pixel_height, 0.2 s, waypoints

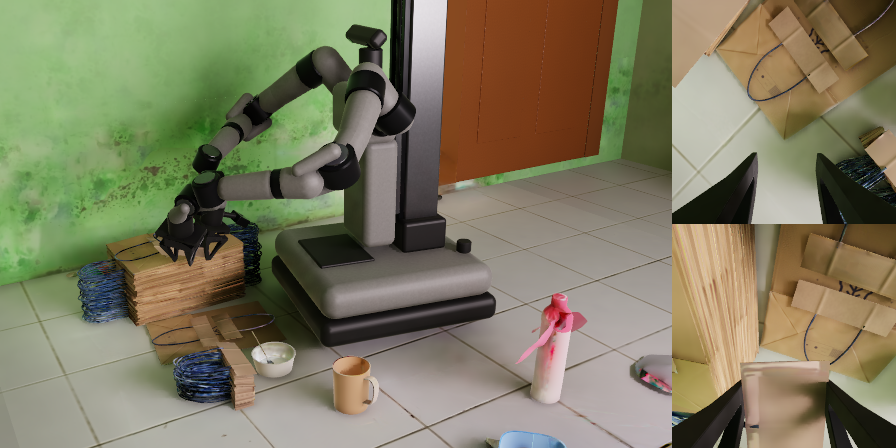R -345 711 1738, -26 96 7, 60 21 -77, 47. L -362 661 1568, -8 94 34, 96 17 -24, 37. Base. Camera 921, 0 34 94, 100 0 0

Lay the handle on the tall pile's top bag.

R203250210498516497495 L190265248501484496501 B500500500
